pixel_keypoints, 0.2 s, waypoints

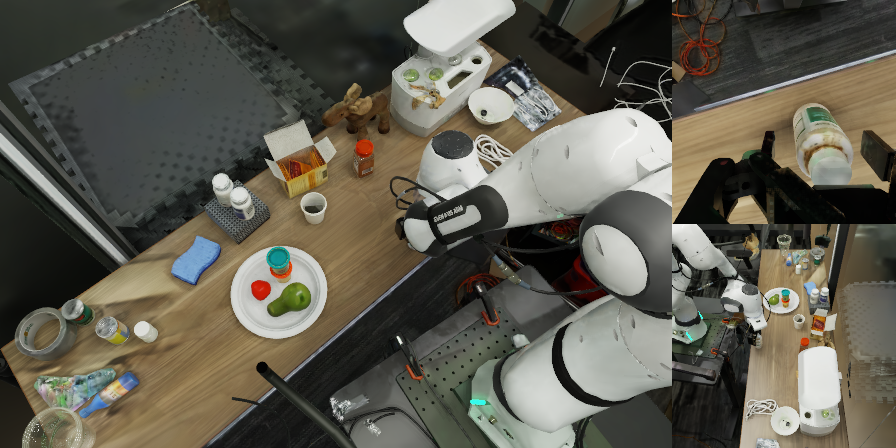R 198 21 1096, 1 46 89, -91 36 -17, 69. Camera 1046, -1 -46 -89

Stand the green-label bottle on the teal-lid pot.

R591475507601503506564525505
